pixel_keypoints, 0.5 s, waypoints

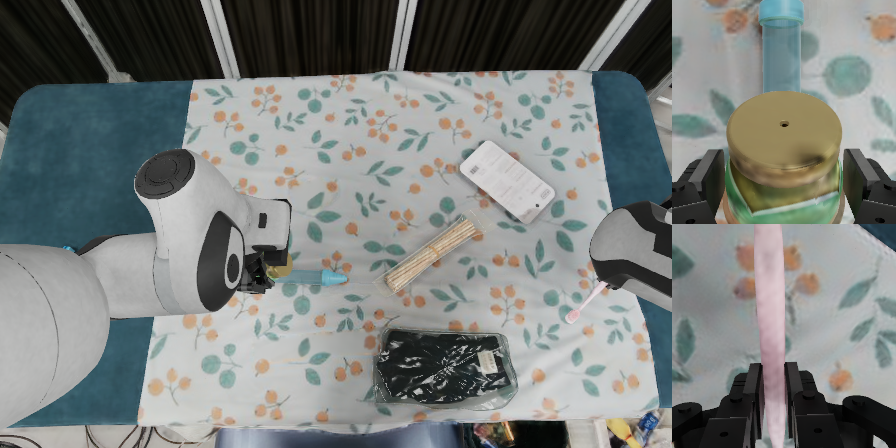R 451 88 777, -1 37 93, 66 70 -27, 11. L -114 67 801, 21 37 90, -5 93 -37, 55. Camera 863, 0 -37 -93

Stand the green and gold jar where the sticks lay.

R746584476705606478714620481 L381603486426669459437639439
